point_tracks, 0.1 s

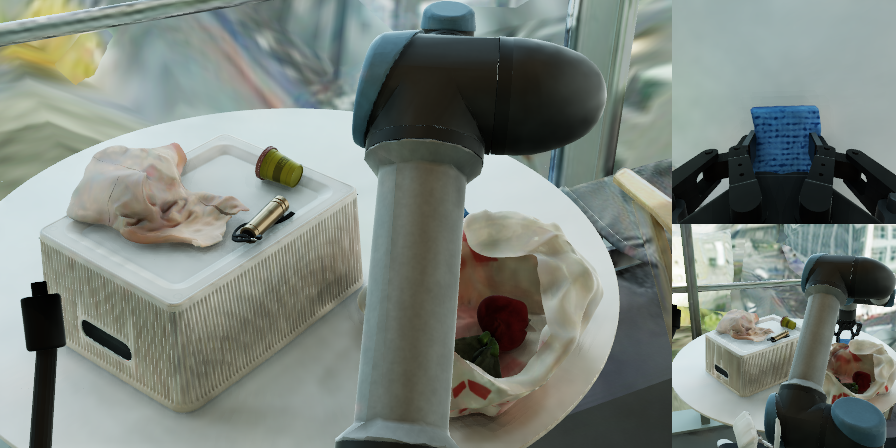R 159 -49 1670, 0 84 54, 98 -10 16, 49. Camera 939, 0 -84 -55
0: (442.3, 123.8, 1.605)
1: (416.7, 194.7, 1.664)
2: (459.4, 190.4, 1.675)

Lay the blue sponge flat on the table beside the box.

0: (443.9, 148.5, 1.629)
1: (430.9, 216.3, 1.692)
2: (448.5, 214.5, 1.696)
